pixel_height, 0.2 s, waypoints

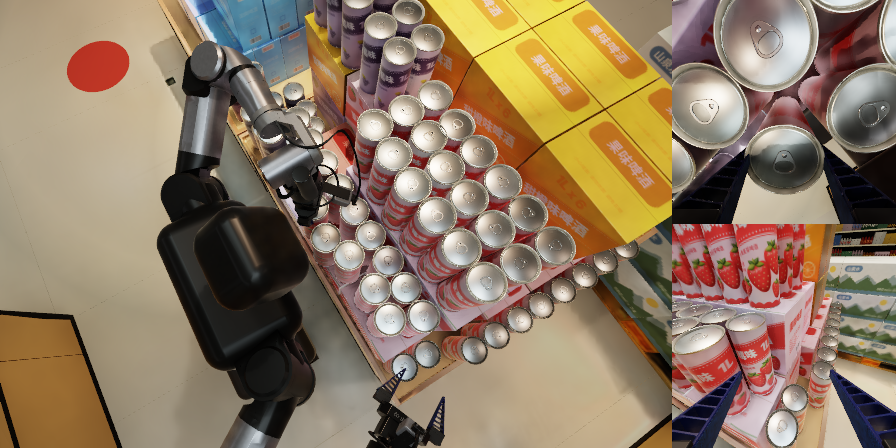R 201 919 -122, 56 24 79, 81 0 -58, 103. L -58 940 320, 16 99 -4, -21 0 -98, 78. Camera 1145, 0 96 28, 100 0 0

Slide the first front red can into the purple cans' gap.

L317208212500501497489
